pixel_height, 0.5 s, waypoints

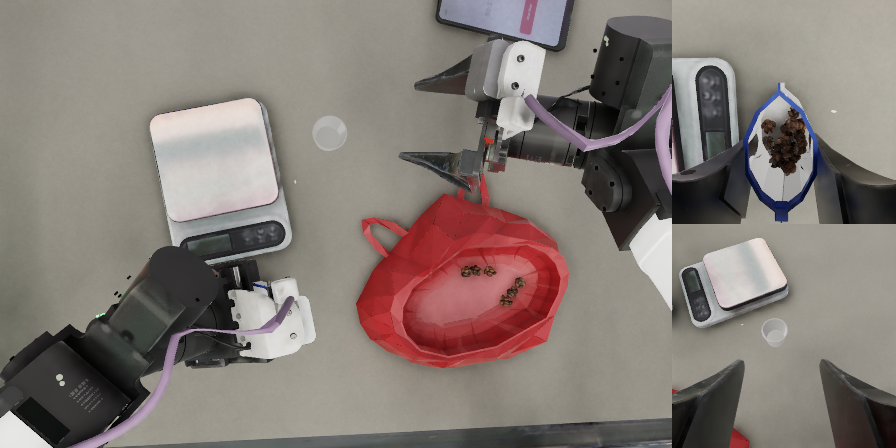R 130 565 114, -92 35 20, 21 0 98, 68. L -47 655 -72, 62 77 12, 20 0 -98, 46. Camera 706, 9 100 2, 100 -9 0

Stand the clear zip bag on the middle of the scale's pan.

R419119141499500500501 L228255101502500498493
